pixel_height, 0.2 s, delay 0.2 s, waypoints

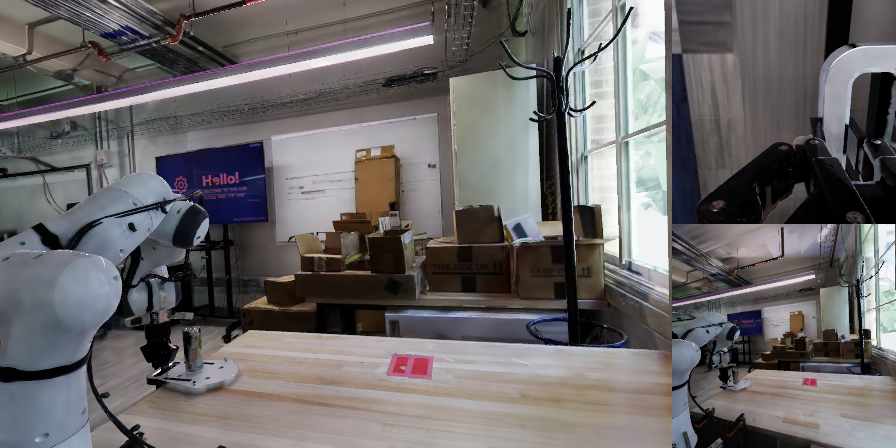R -599 491 1111, 0 100 0, 96 0 -29, 20. Camera 501, 0 5 100, 100 7 0

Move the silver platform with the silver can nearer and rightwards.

R161365033502500508481
